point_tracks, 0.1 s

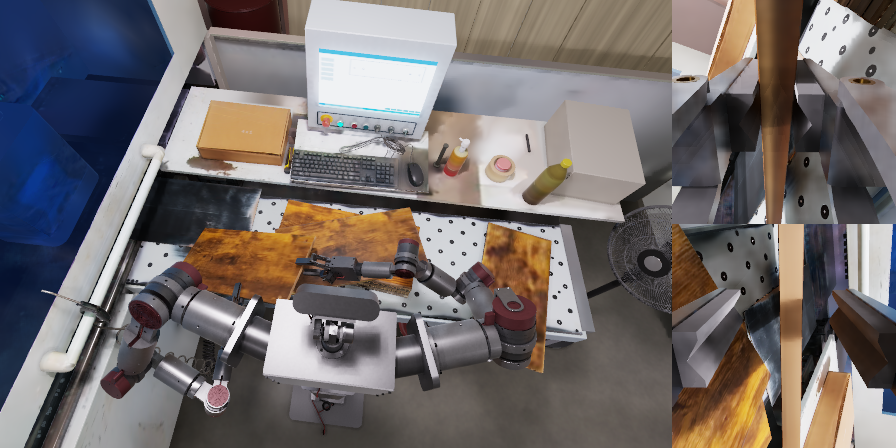R -112 145 1192, -91 1 42, -33 -63 -70, 51. L -334 226 1228, 0 -75 66, 38 61 70, 13. Camera 1379, 2 -46 -89
0: (334.9, 268.3, 1.142)
1: (306.8, 272.5, 1.217)
2: (298.4, 261.0, 1.167)
10: (233.3, 321.3, 1.149)
11: (242.6, 291.3, 1.240)
12: (237.2, 286.8, 1.217)

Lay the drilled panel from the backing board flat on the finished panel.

0: (320.7, 270.9, 1.152)
1: (294.1, 272.7, 1.230)
2: (285.9, 262.7, 1.184)
10: (232.8, 321.3, 1.149)
11: (240.9, 290.5, 1.235)
12: (237.6, 287.7, 1.221)
